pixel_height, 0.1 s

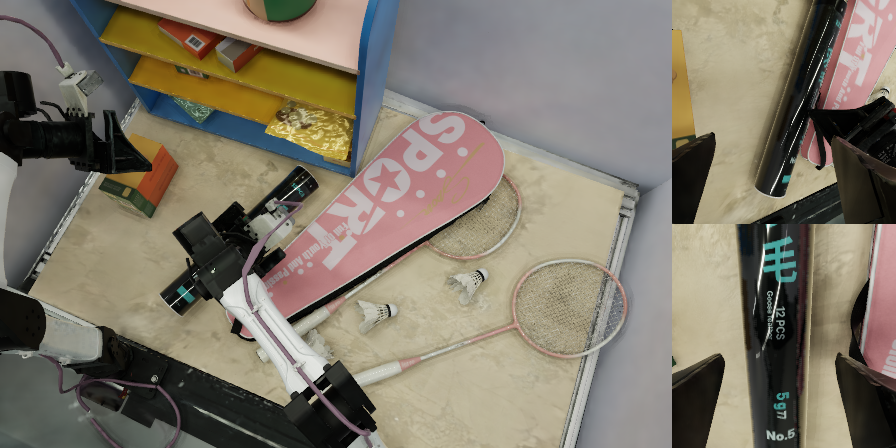R -188 952 251, 12 82 56, 68 35 -65, 81. L -358 808 369, 65 68 36, 76 -56 -33, 85. Camera 1047, 0 95 30, 100 0 0

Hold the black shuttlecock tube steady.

R248235071502499501500 L131160239500500500501
